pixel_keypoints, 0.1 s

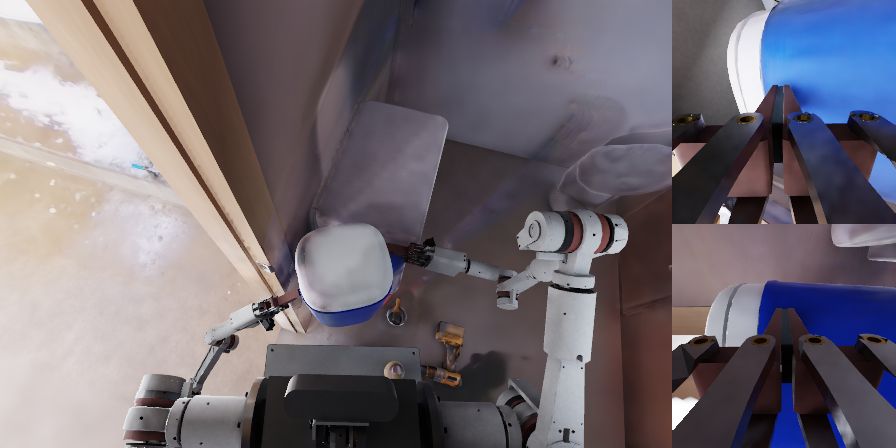R 140 63 911, -97 -23 4, -7 46 88, 0. L -102 176 865, 80 -46 -38, 51 19 84, 0. Camera 1716, -2 -46 -89

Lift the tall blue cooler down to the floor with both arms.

R595556510551538510550543510 L426632509462607514458606514
